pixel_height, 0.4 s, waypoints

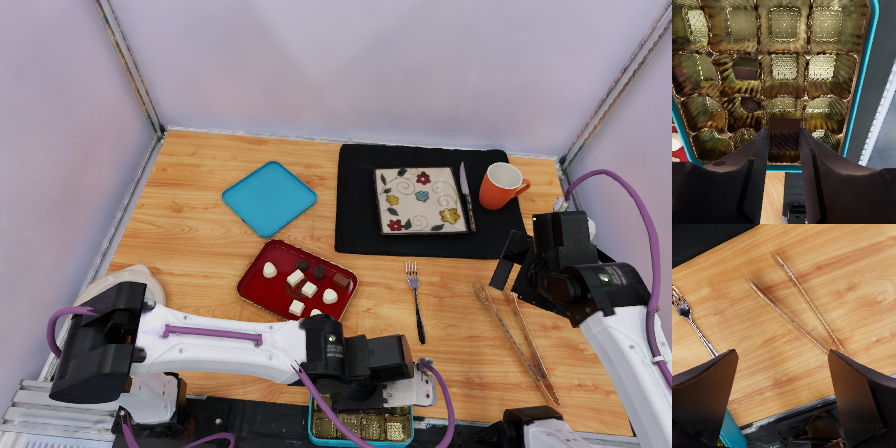R 353 657 316, 27 80 53, 90 -2 -44, 84. L 54 753 157, 37 93 -1, -4 1 -100, 27. Camera 847, 2 83 56, 100 -3 0

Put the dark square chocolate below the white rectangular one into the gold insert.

R526289191 L352400054500499502487
